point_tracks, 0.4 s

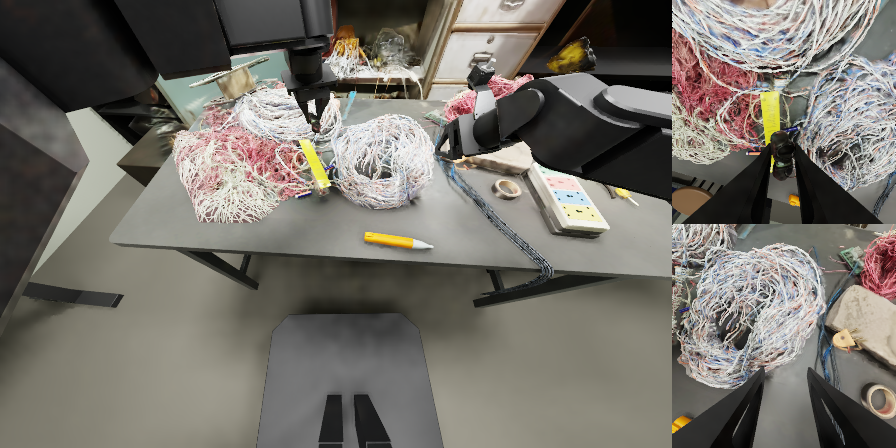R 246 -164 408, -13 -7 99, 97 -21 11, 46. L -57 -260 458, -2 42 91, 94 -31 16, 25. Base. Camera 396, -1 -51 -86
0: (506.1, 122.4, 0.289)
1: (435.5, 150.7, 0.404)
2: (463.2, 145.6, 0.411)
10: (306.8, 56.7, 0.349)
11: (321.5, 115.1, 0.461)
12: (303.8, 119.0, 0.454)
base: (0.000, 0.000, 0.000)

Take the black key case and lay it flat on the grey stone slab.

0: (476.0, 127.7, 0.290)
1: (413.1, 149.1, 0.403)
2: (441.3, 143.6, 0.410)
10: (306.9, 57.7, 0.350)
11: (320.7, 115.9, 0.463)
12: (304.7, 119.6, 0.456)
